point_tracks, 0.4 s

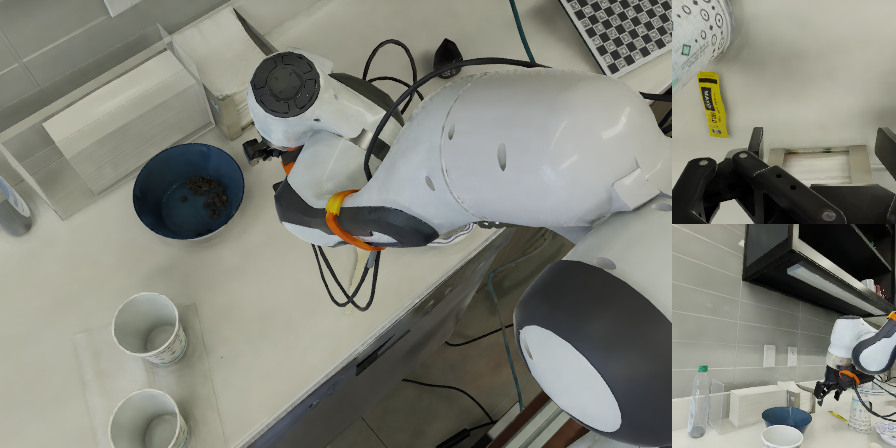R -68 -128 937, -4 4 100, -89 46 -6, 84. Camera 882, 0 -45 -89
0: (290.1, 127.6, 0.818)
1: (321.9, 128.5, 0.940)
2: (263.1, 158.0, 0.934)

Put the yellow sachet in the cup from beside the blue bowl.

0: (305.2, 86.0, 0.855)
1: (335.3, 102.3, 0.979)
2: (278.6, 129.2, 0.968)
